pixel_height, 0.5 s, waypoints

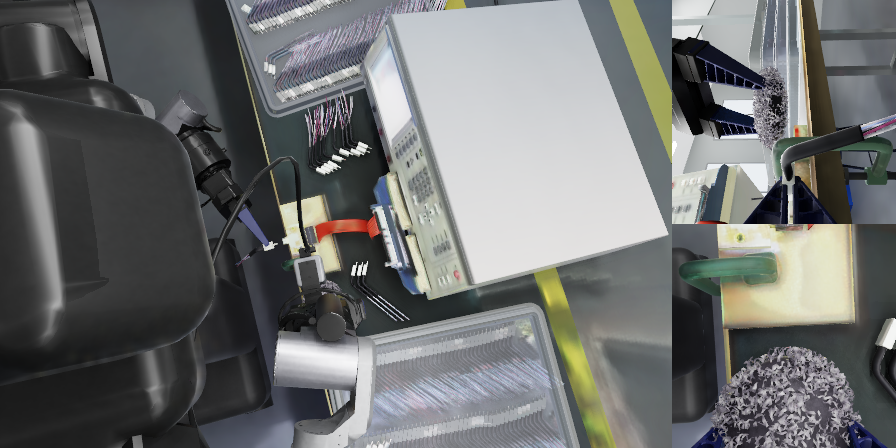R -21 980 48, -6 93 35, 97 -2 23, 61. L -128 1005 158, 58 0 -81, 0 100 0, 5. Camera 1019, 0 98 19, 100 0 0

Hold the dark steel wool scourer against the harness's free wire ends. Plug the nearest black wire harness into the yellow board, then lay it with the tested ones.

R323307024498500502519 L260244014500501501495
